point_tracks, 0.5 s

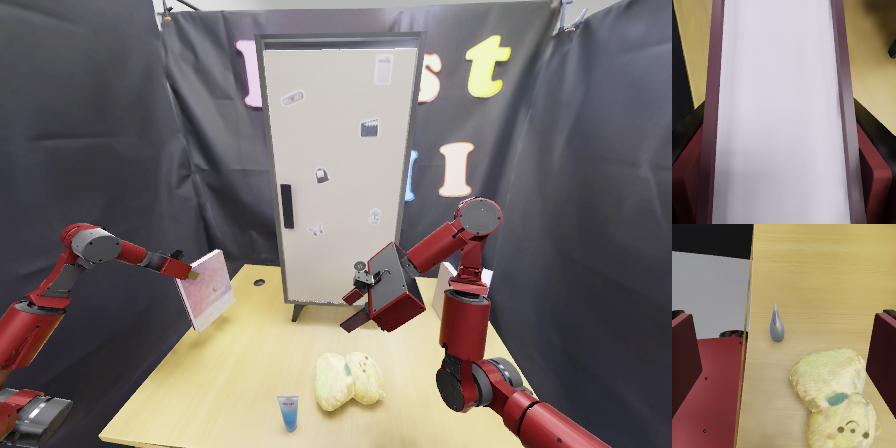R 27 174 456, -68 65 36, 9 -41 91, 62. L -467 161 730, 26 47 85, 92 14 -36, 29. Base. Camera 755, 1 -91 -41
0: (395.9, 277.4, 0.413)
1: (348.9, 328.0, 0.419)
2: (350.4, 296.9, 0.493)
10: (155.0, 262.3, 0.628)
11: (195.2, 276.2, 0.721)
12: (184.5, 272.8, 0.738)
base: (0.000, 0.000, 0.000)

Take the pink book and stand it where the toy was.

0: (395.9, 277.4, 0.413)
1: (348.9, 328.2, 0.419)
2: (350.4, 296.8, 0.494)
10: (141.4, 265.8, 0.633)
11: (177.6, 277.5, 0.735)
12: (172.7, 276.4, 0.740)
base: (0.000, 0.000, 0.002)
